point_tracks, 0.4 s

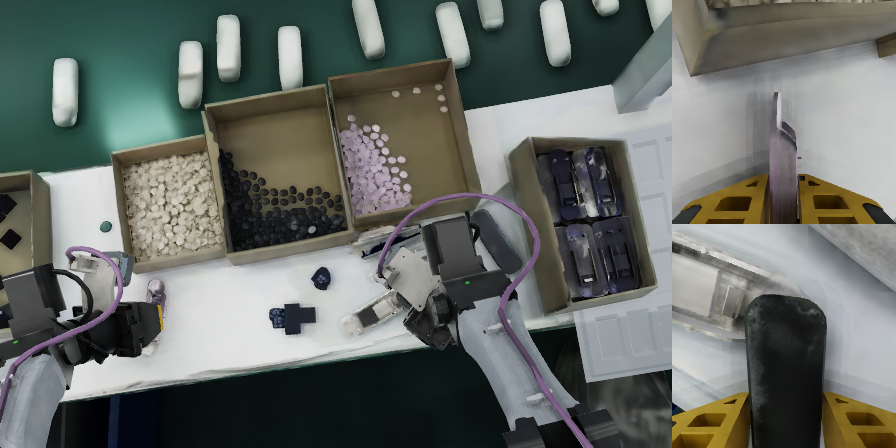R 131 121 1097, -11 16 98, 61 -76 20, 31. L -252 122 1085, 50 -17 85, 86 -3 -51, 9. Camera 1107, 0 -24 -97
0: (454.2, 306.8, 0.979)
1: (420.7, 326.8, 1.092)
2: (442.6, 297.6, 1.102)
10: (82.8, 339.1, 0.983)
11: (158.6, 313.9, 1.078)
12: (142.6, 313.4, 1.093)

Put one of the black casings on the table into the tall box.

0: (455.6, 306.6, 0.968)
1: (423.9, 323.1, 1.082)
2: (441.4, 300.7, 1.089)
10: (77.0, 341.1, 0.973)
11: (159.6, 316.0, 1.063)
12: (131.9, 314.7, 1.088)
